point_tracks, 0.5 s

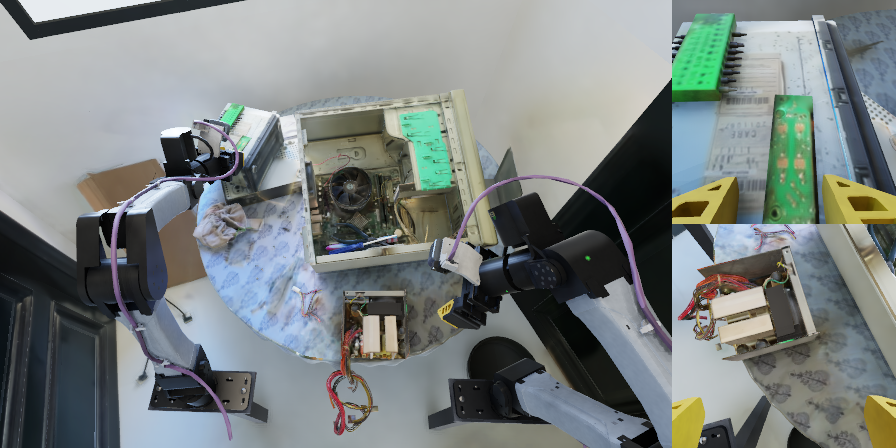R 196 113 658, -52 32 79, 29 -81 51, 80. L -261 -176 929, 30 -47 83, 94 26 -20, 38. Camera 861, -1 -52 -85
0: (508.5, 273.8, 0.563)
1: (444.1, 315.1, 0.633)
2: (451.8, 263.8, 0.684)
10: (201.0, 170.0, 0.830)
11: (240.7, 155.4, 0.923)
12: (219.9, 150.2, 0.935)

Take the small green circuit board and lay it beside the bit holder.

0: (508.3, 273.7, 0.563)
1: (443.9, 314.9, 0.633)
2: (451.6, 263.8, 0.684)
10: (198.0, 166.8, 0.816)
11: (238.3, 151.8, 0.909)
12: (217.0, 146.5, 0.920)
